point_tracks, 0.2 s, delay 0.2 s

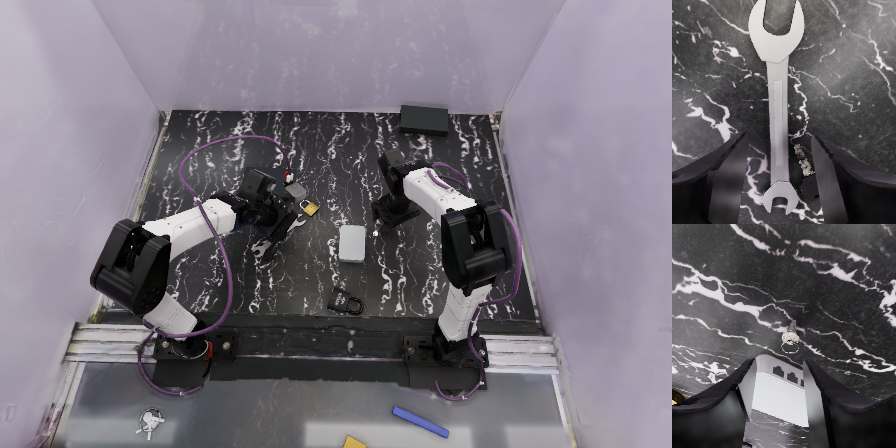R 127 -4 992, 2 34 94, 48 82 -31, 35. L -160 15 992, 37 10 92, 68 65 -34, 47. Camera 929, 0 -46 -89
0: (387.0, 205.5, 0.880)
1: (376.9, 214.5, 1.001)
2: (387.2, 230.7, 0.984)
10: (252.9, 225.3, 0.881)
11: (285.8, 237.5, 0.981)
12: (270.7, 221.8, 1.004)

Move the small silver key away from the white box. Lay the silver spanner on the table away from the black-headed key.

0: (384.9, 204.0, 0.890)
1: (375.4, 217.9, 1.008)
2: (384.4, 233.7, 0.986)
10: (253.4, 224.4, 0.881)
11: (286.5, 236.3, 0.980)
12: (271.7, 220.7, 1.003)
